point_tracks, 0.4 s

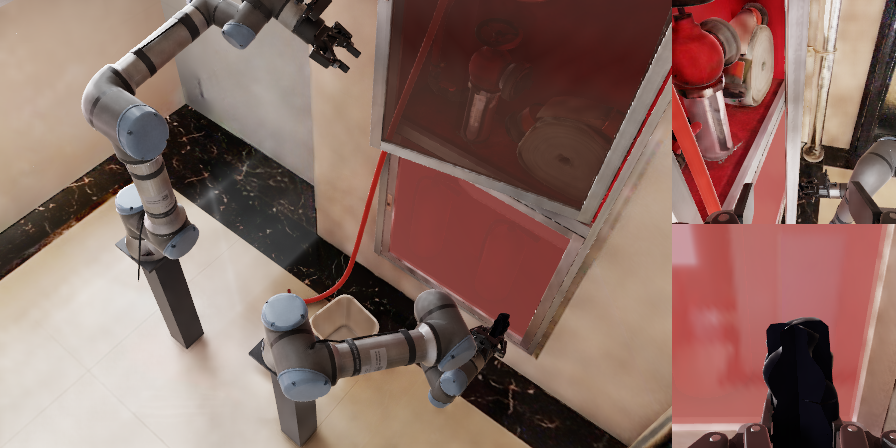R 543 357 2158, 62 -42 67, 77 51 -39, 36. L 42 -422 1672, 79 60 13, -45 71 -55, 66. Camera 2253, 0 -61 -79
0: (481.1, 349.8, 2.078)
1: (490.5, 325.5, 2.169)
2: (504.9, 335.1, 2.147)
10: (315.5, 32.3, 1.657)
11: (344.8, 71.4, 1.649)
12: (359.1, 52.5, 1.696)

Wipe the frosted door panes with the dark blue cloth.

0: (480.5, 350.2, 2.071)
1: (494.6, 328.8, 2.155)
2: (499.8, 332.2, 2.147)
10: (315.5, 32.4, 1.657)
11: (344.8, 71.4, 1.649)
12: (359.1, 52.5, 1.696)
